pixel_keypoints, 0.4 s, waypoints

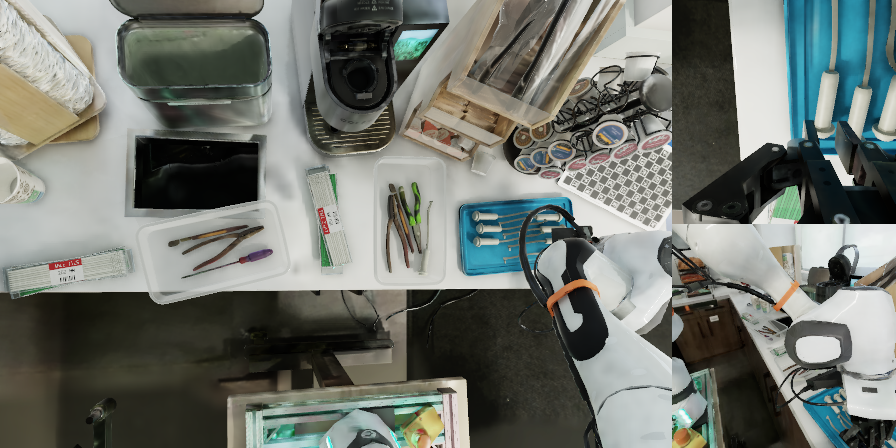R 529 75 920, 10 8 99, -1 -100 8, 21. Camera 891, 16 -6 -98

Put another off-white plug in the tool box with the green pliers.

R746546553721561546720531546
